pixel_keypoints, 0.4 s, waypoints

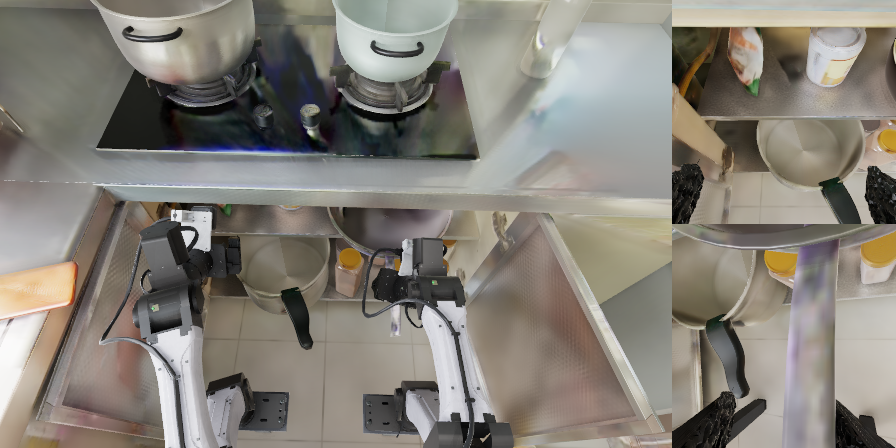R 113 146 879, -35 12 93, 91 29 31, 52. L -246 35 769, 3 -36 93, 100 4 -2, 94. Camera 1218, 1 -53 -84

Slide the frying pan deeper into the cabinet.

R556597507519567501537592504
